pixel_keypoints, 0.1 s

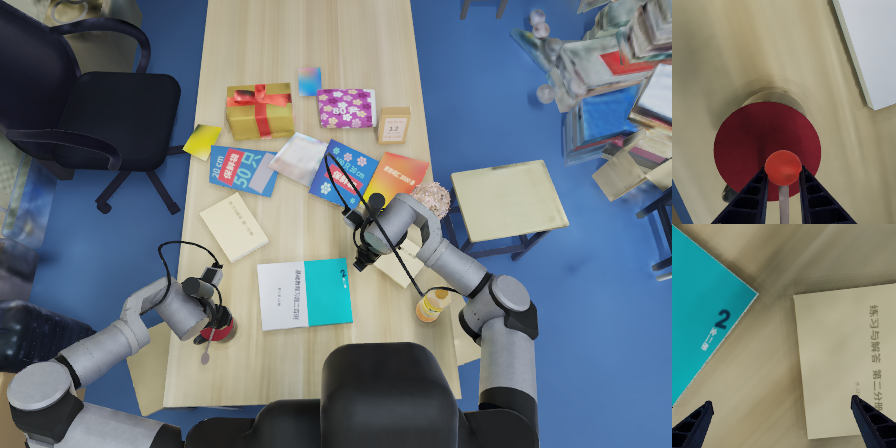R 97 78 1195, -14 26 96, 69 -66 28, 89. L -305 240 1142, 5 24 97, 97 21 -10, 21. Camera 1275, -1 -40 -92

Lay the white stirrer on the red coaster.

R547529500523563501548525499 L364634501384638502376635500
